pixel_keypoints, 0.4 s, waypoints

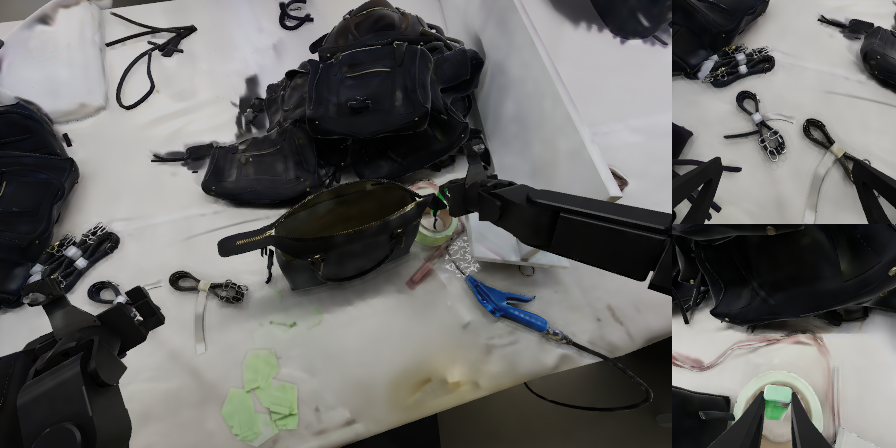R 244 -77 655, -26 -27 93, 95 -25 20, 19. L -352 136 468, -42 -23 88, 84 -47 27, 99. Base. Camera 675, -1 -49 -87

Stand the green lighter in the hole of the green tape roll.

R636474568597458561605455554 L253701500 B500500500
